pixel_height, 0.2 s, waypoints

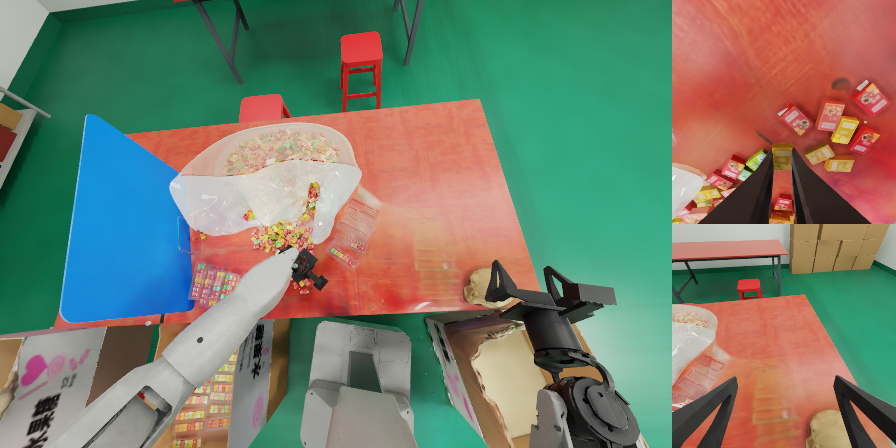R 326 454 42, 13 40 91, 99 0 -14, 89. L -176 813 87, 0 100 0, -64 0 -77, 15. Base. Head 15 60. Camera 840, -8 95 30, 100 8 0

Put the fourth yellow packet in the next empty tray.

R522269386 L306267036499497502498 B500500500
